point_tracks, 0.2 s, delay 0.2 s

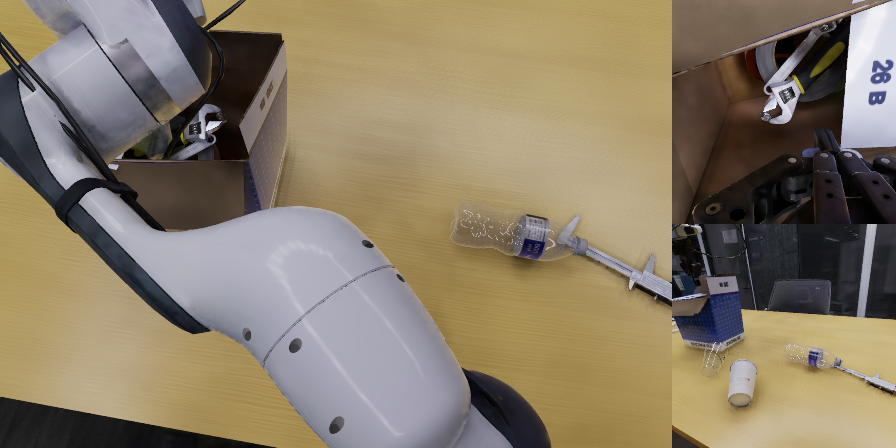R -218 -162 808, -3 13 99, -94 -35 2, 1. Camera 989, 0 -34 -94
0: (128.5, 50.8, 0.689)
1: (163.9, 92.5, 0.808)
2: (148.1, 86.6, 0.809)

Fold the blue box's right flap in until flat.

0: (201.7, 28.1, 0.628)
1: (233.1, 78.2, 0.746)
2: (215.0, 76.5, 0.746)
